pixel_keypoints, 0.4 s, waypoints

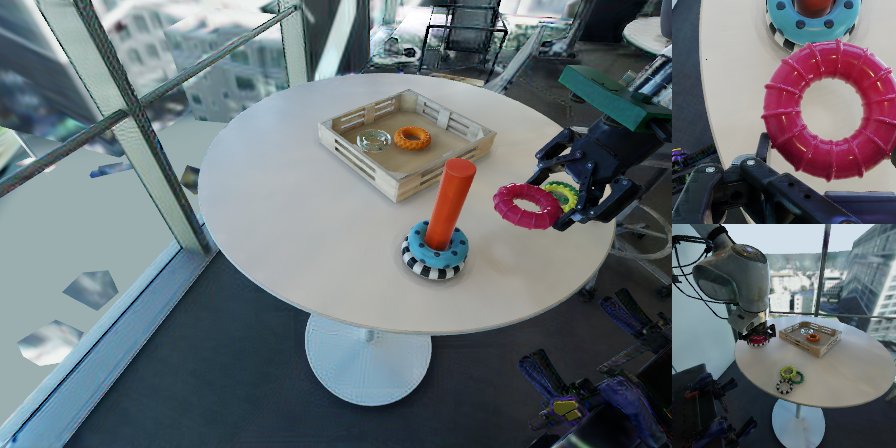R 316 -24 503, -43 66 61, -7 -70 71, 86. Camera 453, -2 -68 -73

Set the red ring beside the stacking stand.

R748442623698548628673487595
